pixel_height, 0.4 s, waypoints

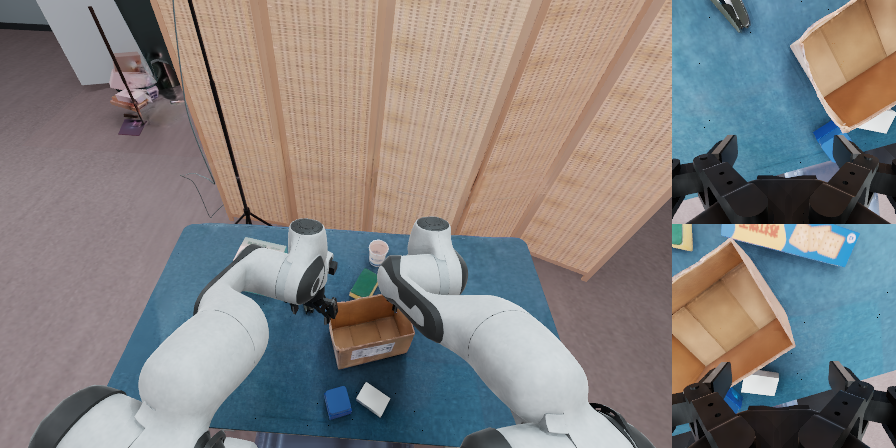R 225 888 438, 2 99 -17, 94 -8 -34, 85. L -55 883 429, -1 99 -14, 93 -5 -35, 85. Camera 1129, 1 76 65, 100 -1 0

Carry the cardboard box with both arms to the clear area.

R405308204490443509500 L336317205489441507500
